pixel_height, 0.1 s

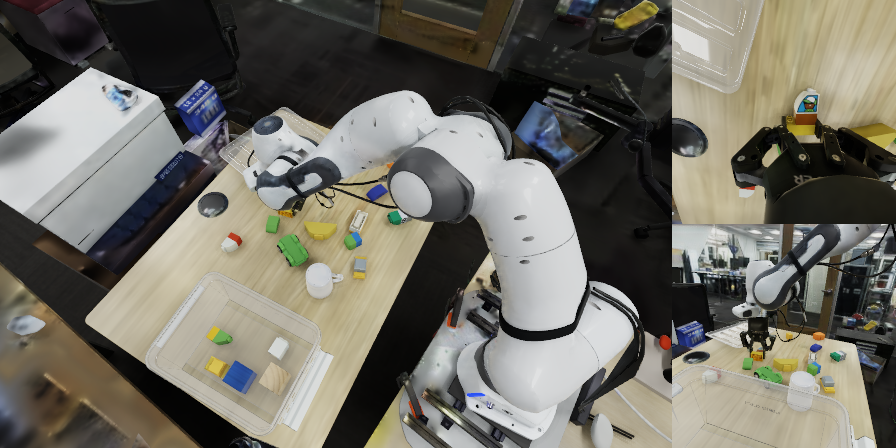R -151 920 592, 0 100 0, 95 0 -32, 48. Camera 939, 0 86 51, 100 0 0

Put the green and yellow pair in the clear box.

R287208034500500500461
